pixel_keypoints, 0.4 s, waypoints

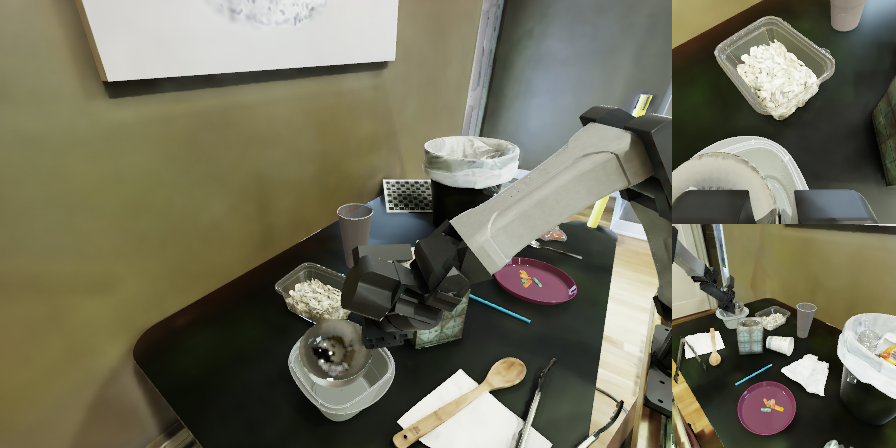R 53 204 563, -32 31 89, 94 -1 34, 4. Camera 546, -3 -89 -46

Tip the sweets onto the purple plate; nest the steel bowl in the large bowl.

R563690524527691521536688517
